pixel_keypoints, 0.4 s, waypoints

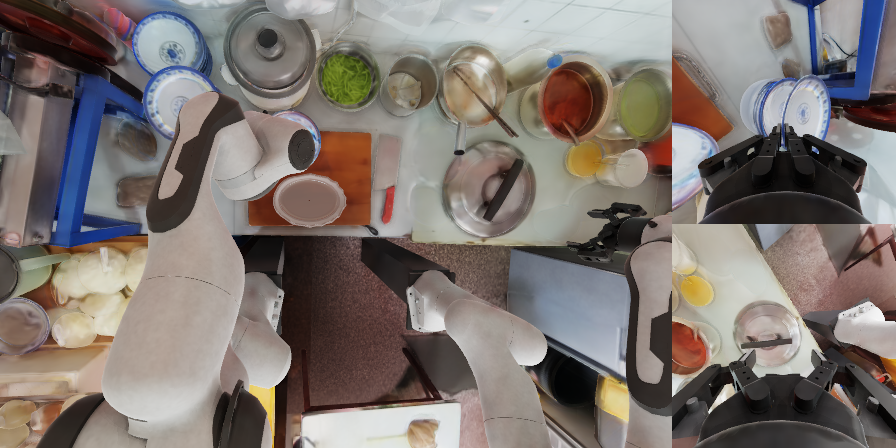R 596 14 716, -14 -9 99, -59 81 -2, 85. L -283 -244 707, -69 -36 63, -56 -28 -78, 5. Camera 969, 14 9 -99

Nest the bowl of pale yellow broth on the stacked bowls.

R800518500756482500731534500 L409361556383346555389352546
